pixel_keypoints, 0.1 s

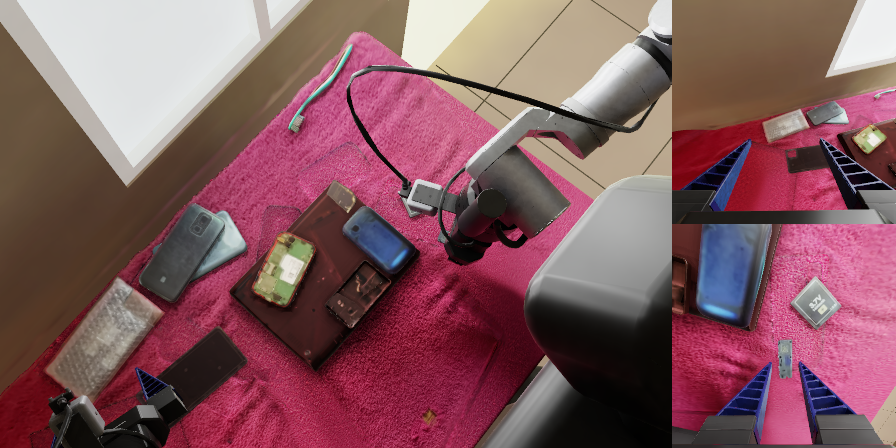R 193 22 1204, -15 23 96, 39 -88 27, 40. L -284 211 937, -46 -48 75, 83 -54 16, 103. Camera 1183, -1 -30 -95

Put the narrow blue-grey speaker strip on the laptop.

R649496507616547507629499506
